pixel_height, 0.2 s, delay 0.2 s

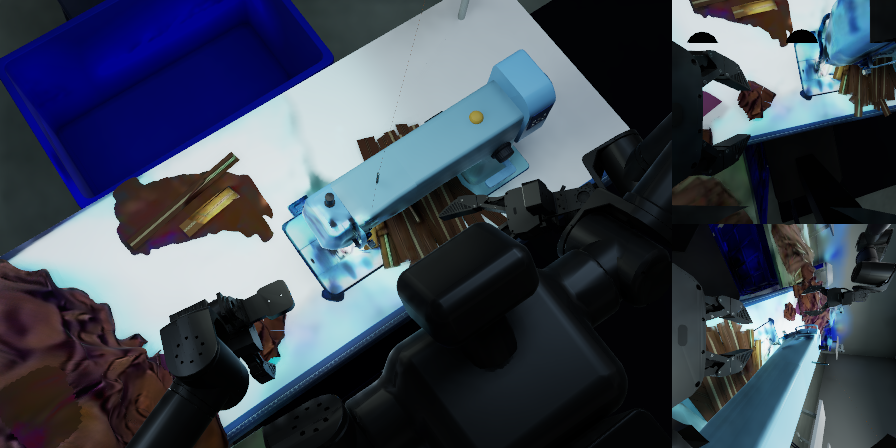R 201 1419 474, -86 50 -7, -8 0 100, 54. L -133 1435 273, 17 98 6, 39 0 -92, 86. Camera 1531, 0 95 33, 100 0 0

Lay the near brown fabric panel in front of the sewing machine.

R448232112500500500501 L224394097500498501515
